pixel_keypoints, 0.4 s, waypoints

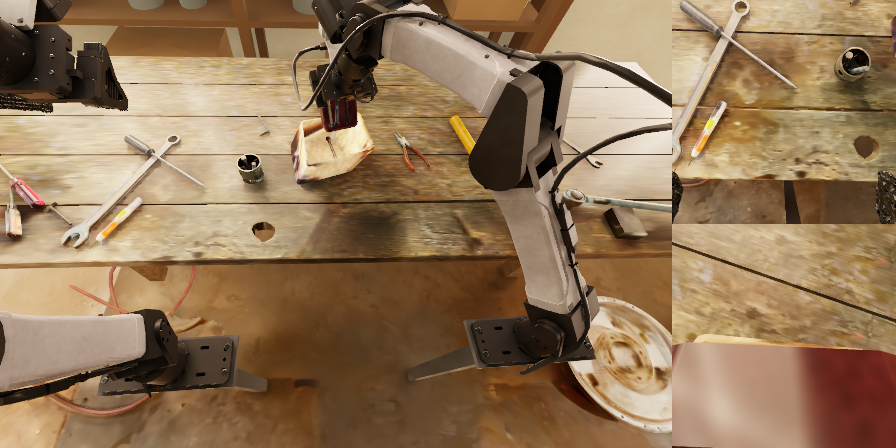R 3 -277 646, -19 -1 98, 94 -28 18, 79. L -320 -154 371, -4 6 100, 100 -3 4, 94. Camera 560, 3 -51 -86

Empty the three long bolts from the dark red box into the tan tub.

R513267493488309499512302488 L138218500
